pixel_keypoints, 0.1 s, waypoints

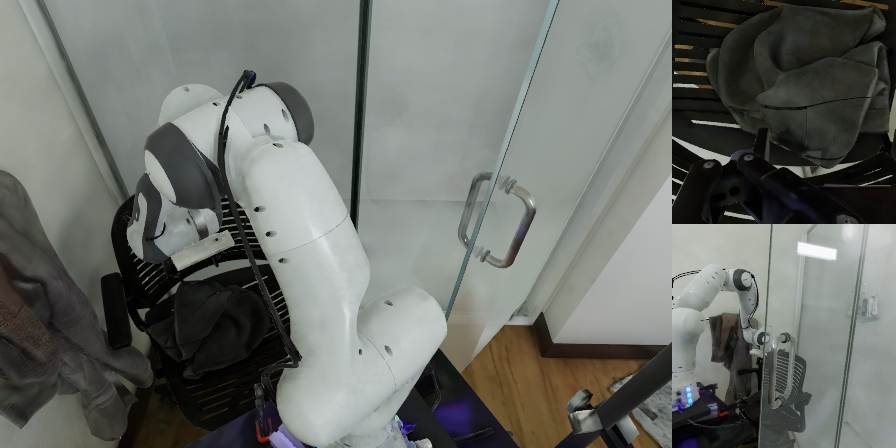R -347 124 1166, -2 70 72, -82 40 -41, 88. Camera 1043, 0 -68 -73

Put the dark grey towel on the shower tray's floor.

R351527492380559492343587496
